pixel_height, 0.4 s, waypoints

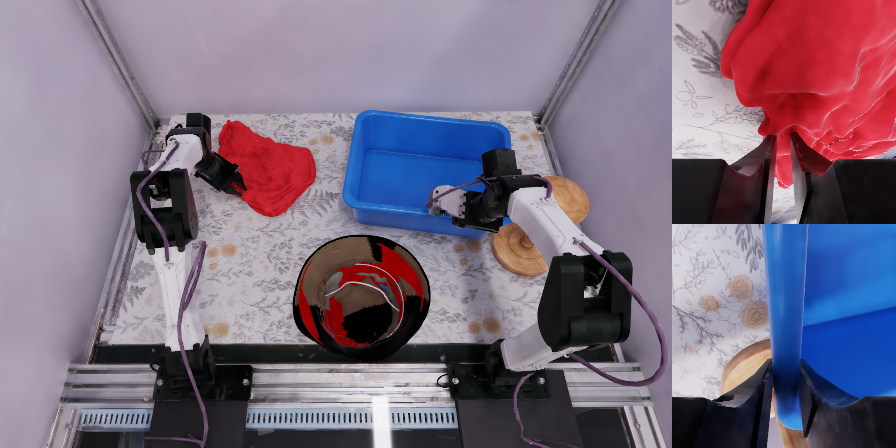R 313 861 521, -15 93 35, 15 -32 93, 20. L -271 953 681, 22 95 23, 60 -32 73, 11. Camera 976, -1 86 51, 100 2 0

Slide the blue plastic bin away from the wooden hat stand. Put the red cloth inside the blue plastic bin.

R479221115500500501480 L240189023501501500489
